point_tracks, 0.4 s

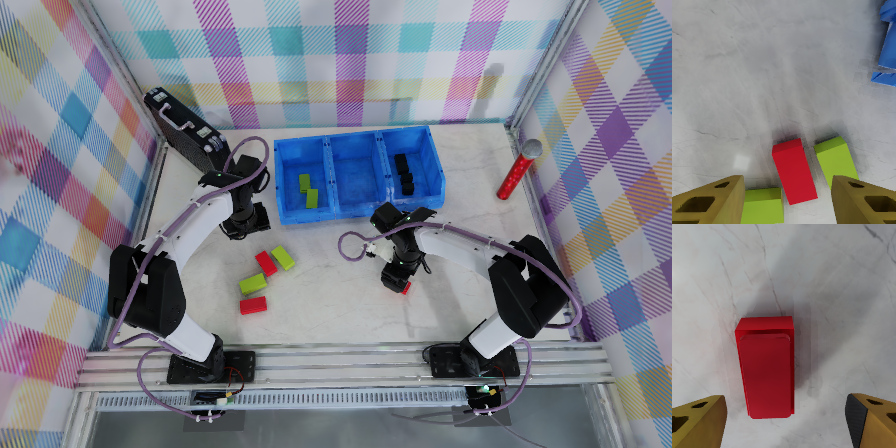R 163 125 966, 3 48 87, 53 -75 40, 61. L -212 14 956, -5 32 94, 95 -27 14, 45. Camera 957, -2 -49 -87
0: (407.2, 253.9, 0.861)
1: (393.5, 286.9, 0.950)
2: (408.3, 261.1, 0.982)
10: (242.0, 212.5, 0.842)
11: (263.7, 225.9, 0.960)
12: (238.0, 233.2, 0.951)

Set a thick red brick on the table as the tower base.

0: (402.8, 262.3, 0.881)
1: (389.8, 294.7, 0.968)
2: (404.2, 269.1, 1.002)
10: (239.0, 222.4, 0.833)
11: (261.9, 242.3, 0.944)
12: (235.7, 239.1, 0.945)
